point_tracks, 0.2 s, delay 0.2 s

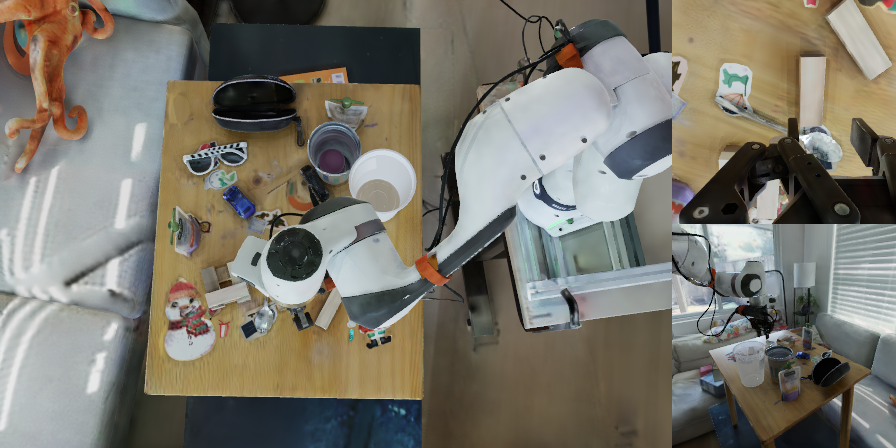R -80 125 1154, -8 25 96, 38 90 -20, 47. Camera 1235, 0 -20 -98
0: (291.4, 284.8, 1.039)
1: (283.1, 278.3, 1.161)
2: (297.1, 313.9, 1.148)

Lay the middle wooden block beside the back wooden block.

0: (302.5, 281.4, 1.050)
1: (290.2, 275.5, 1.172)
2: (305.0, 310.5, 1.159)
